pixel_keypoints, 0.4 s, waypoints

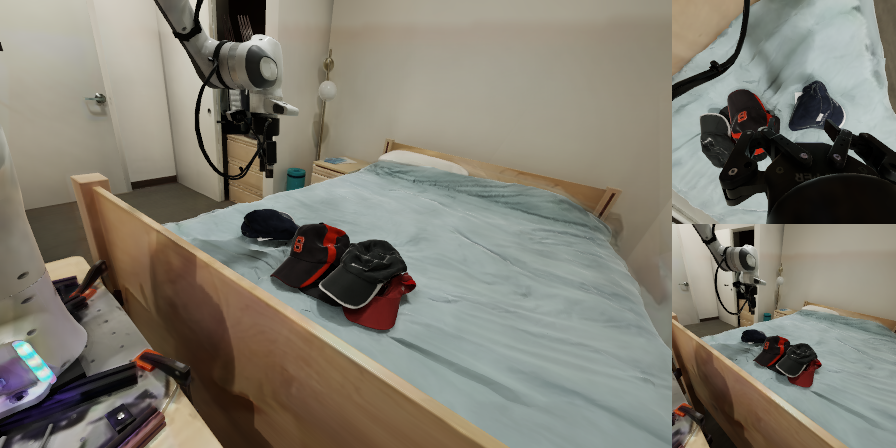R -211 -148 810, -10 93 35, -42 -36 83, 88. Camera 482, 14 -90 -42

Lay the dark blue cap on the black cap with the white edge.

R429385588429447587426435582
